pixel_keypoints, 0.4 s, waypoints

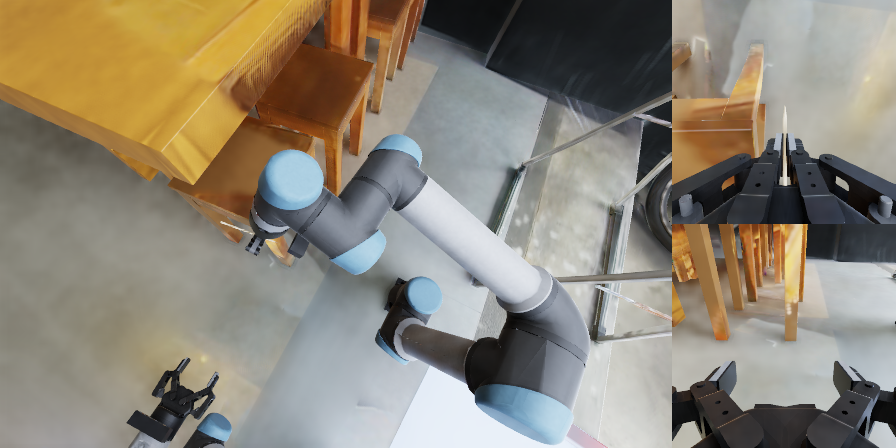R -368 393 731, 36 -67 65, 92 35 -14, 85. L -163 22 588, -38 28 88, -37 83 -42, 3. Camera 1071, 0 -38 -92

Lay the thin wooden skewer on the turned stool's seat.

R333788500350701501384727499 L443405612432440600435431592
